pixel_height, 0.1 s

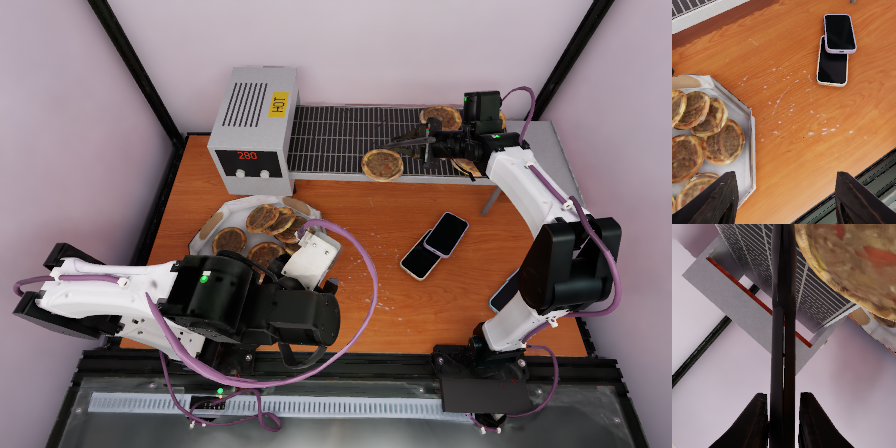R 125 566 552, -85 37 37, -6 65 -76, 14. L -36 533 226, 39 69 61, 83 3 -56, 49. Camera 851, -1 85 52, 100 2 0

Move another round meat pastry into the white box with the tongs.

R395155274492500498486 L319276318500500500501
